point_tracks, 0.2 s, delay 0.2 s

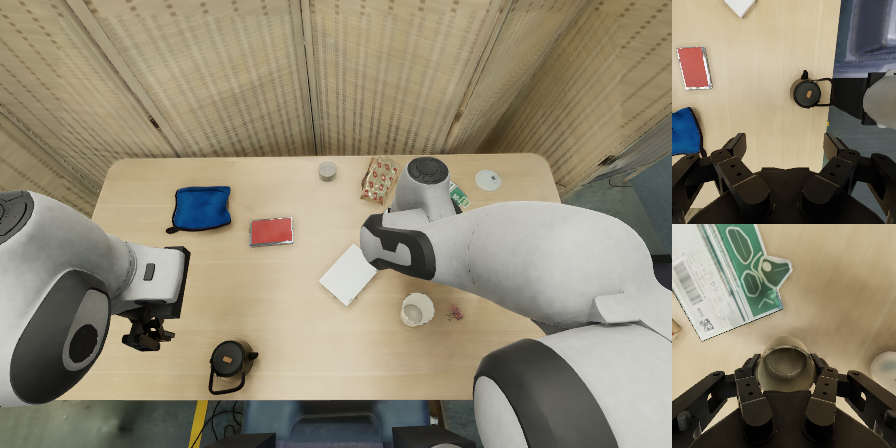R 164 52 863, 2 44 90, 36 83 -42, 53. L -276 141 563, 2 44 90, 3 90 -44, 85. Camera 872, -2 -43 -90
0: (407.1, 223.4, 0.755)
1: (393.2, 232.1, 0.878)
2: (405.5, 256.3, 0.847)
10: (132.3, 288.5, 0.455)
11: (166.8, 339.8, 0.540)
12: (178.1, 277.1, 0.586)

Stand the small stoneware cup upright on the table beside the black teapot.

0: (404.6, 224.3, 0.754)
1: (394.2, 239.2, 0.868)
2: (399.7, 250.1, 0.855)
10: (132.6, 282.6, 0.456)
11: (166.9, 334.7, 0.541)
12: (178.2, 272.6, 0.587)
